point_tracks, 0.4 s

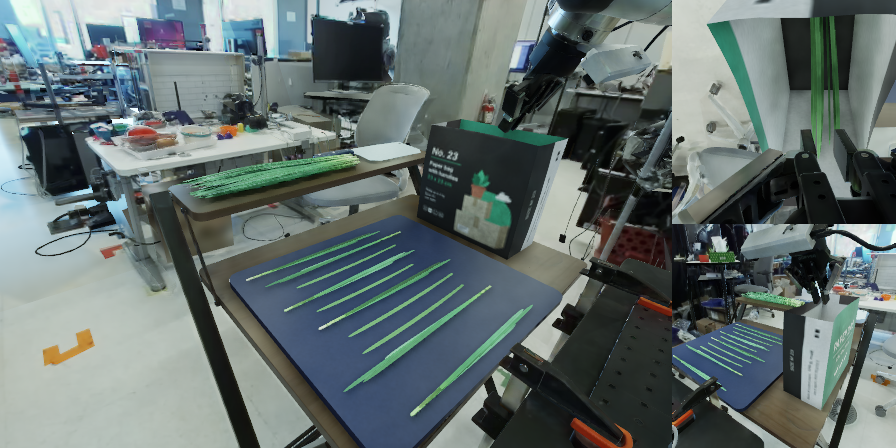R 337 -194 647, -17 60 78, -84 33 -43, 22. Camera 361, 4 -89 -46
0: (551.9, 62.9, 0.553)
1: (516.8, 121.6, 0.656)
2: (503.6, 125.9, 0.638)

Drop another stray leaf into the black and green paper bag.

0: (554.5, 30.2, 0.493)
1: (516.6, 102.1, 0.593)
2: (507.0, 108.6, 0.570)
